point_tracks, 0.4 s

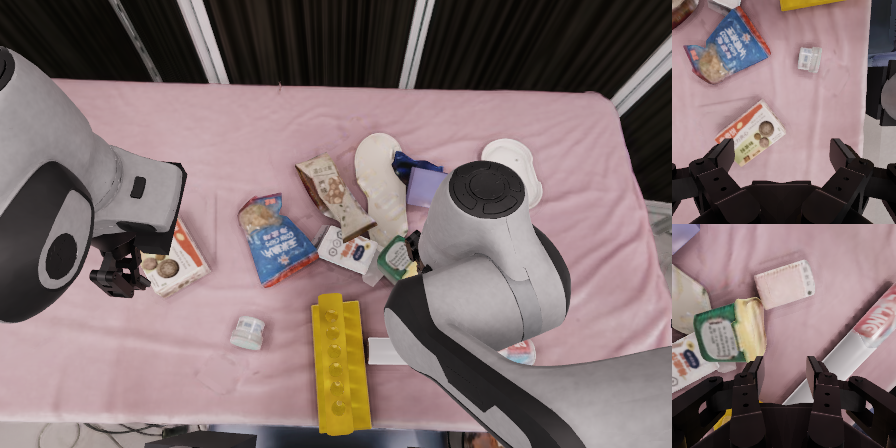R 160 93 719, 6 39 92, 65 69 -33, 38. L -240 32 575, -2 37 93, -8 92 -37, 85. Camera 845, 1 -36 -93
0: (447.6, 257.7, 0.609)
1: (421.8, 268.2, 0.729)
2: (447.8, 294.5, 0.710)
10: (107.9, 211.5, 0.463)
11: (140.2, 288.2, 0.555)
12: (159.5, 211.5, 0.594)

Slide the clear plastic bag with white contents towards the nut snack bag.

0: (393.7, 231.5, 0.633)
1: (375.5, 251.4, 0.748)
2: (397.7, 265.6, 0.738)
